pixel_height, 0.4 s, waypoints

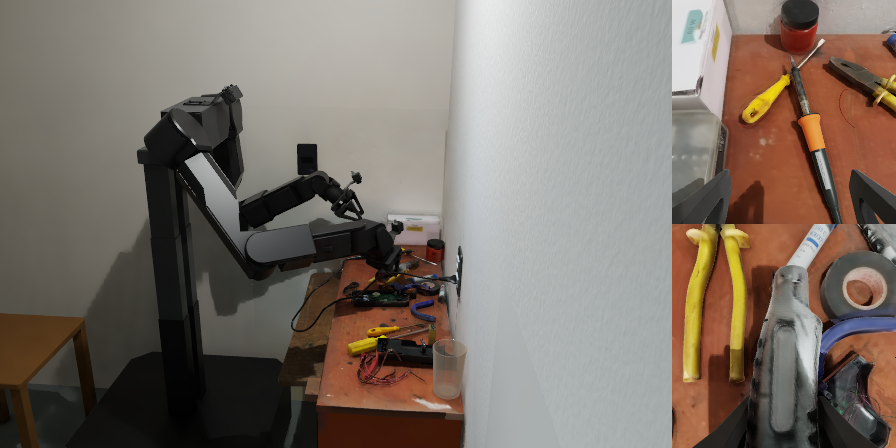R 151 727 1607, 35 85 40, 75 0 -66, 36. L 76 668 1910, 76 64 -9, -11 -1 -99, 70. Camera 802, 0 34 94, 100 0 0

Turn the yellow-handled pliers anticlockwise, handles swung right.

R376253067501518499464 L360215134500500500501
